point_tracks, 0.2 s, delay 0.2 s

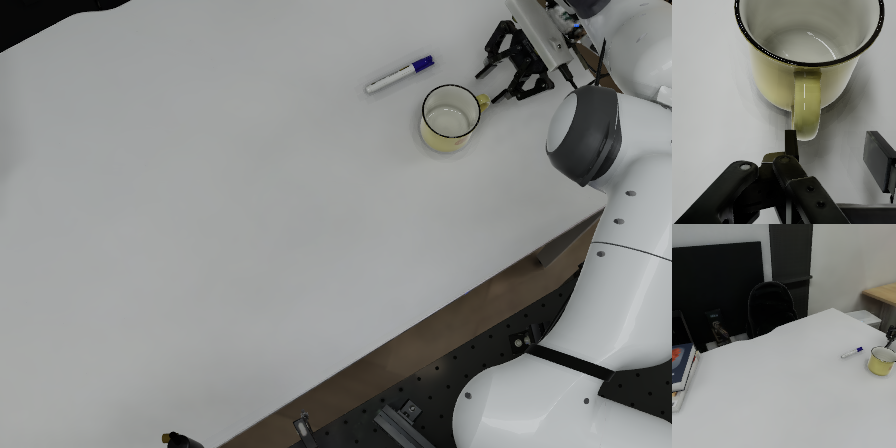R 262 -233 1510, -58 50 64, -49 -84 22, 48. Camera 1453, 0 -26 -96
0: (542.0, 41.9, 1.434)
1: (500.9, 103.0, 1.503)
2: (479.8, 70.5, 1.518)

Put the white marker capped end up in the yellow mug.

0: (487.1, -8.1, 1.407)
1: (460.6, 54.2, 1.497)
2: (440.4, 22.1, 1.513)
